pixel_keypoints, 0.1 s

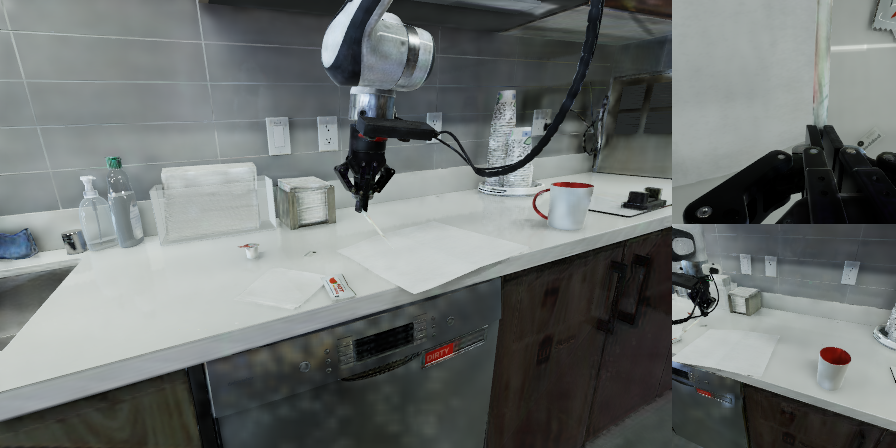R 54 -38 684, -7 96 27, -94 3 -35, 8. Camera 270, -4 -96 -28

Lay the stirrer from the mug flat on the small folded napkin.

R514401495515487486507489490
